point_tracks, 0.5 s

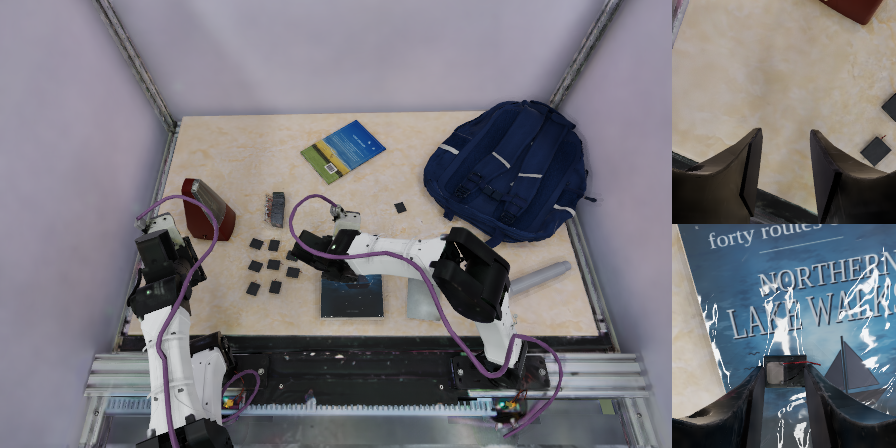R 13 113 1006, 9 -4 100, 99 12 -8, 28. L -334 107 917, -26 -18 95, 91 -37 18, 36. Camera 970, -3 -49 -87
0: (337.1, 278.1, 0.886)
1: (331.6, 268.7, 1.008)
2: (351.0, 271.2, 1.004)
10: (181.5, 289.5, 0.803)
11: (198.8, 266.7, 0.922)
12: (174.5, 276.5, 0.912)

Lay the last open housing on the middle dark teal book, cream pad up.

0: (344.8, 267.1, 0.875)
1: (333.8, 259.0, 0.996)
2: (358.0, 261.2, 0.993)
10: (181.5, 289.5, 0.803)
11: (198.9, 266.7, 0.922)
12: (174.4, 276.5, 0.912)
